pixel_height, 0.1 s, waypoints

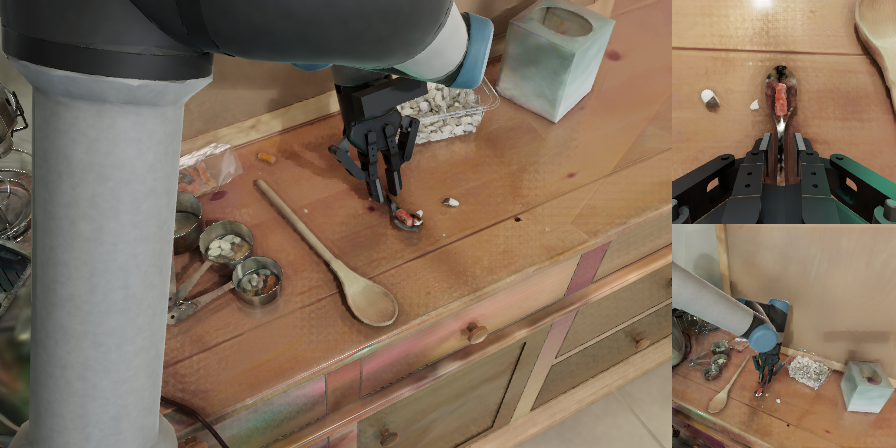R 61 681 649, 20 91 -37, -87 0 -49, 20. Camera 711, -1 76 65, 100 1 0

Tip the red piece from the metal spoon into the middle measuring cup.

R385186027500500499499
